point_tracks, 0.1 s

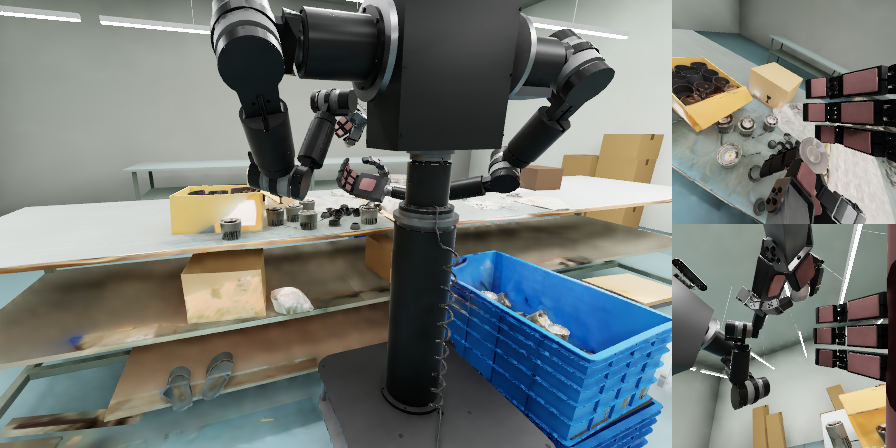R 84 -255 1321, -30 -94 16, -95 28 -13, 54, tips -24 92 161, -25 148 175, -31 169 150, -29 188 122. L 43 -336 1291, 52 71 47, 23 41 -88, 34, tips -21 -98 158, -25 -149 163, -39 -150 124, -39 -169 98. Camera 389, 0 -96 -28
0: (365.6, 188.8, 1.302)
1: (364.9, 159.6, 1.326)
2: (347.8, 164.3, 1.316)
3: (-0.024, 0.092, 0.161)
4: (-0.025, 0.148, 0.175)
5: (-0.031, 0.169, 0.150)
6: (-0.029, 0.188, 0.122)
10: (330.9, 114.5, 1.235)
11: (348.6, 141.7, 1.267)
12: (345.1, 139.3, 1.315)
13: (-0.021, -0.098, 0.158)
14: (-0.025, -0.149, 0.163)
15: (-0.039, -0.150, 0.124)
16: (-0.039, -0.169, 0.098)

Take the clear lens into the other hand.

0: (370.1, 190.8, 1.326)
1: (368.7, 160.1, 1.319)
2: (351.8, 166.4, 1.321)
5: (-0.031, 0.170, 0.150)
6: (-0.028, 0.188, 0.122)
10: (330.7, 114.3, 1.234)
11: (348.3, 141.5, 1.267)
12: (344.8, 139.1, 1.314)
13: (-0.022, -0.098, 0.158)
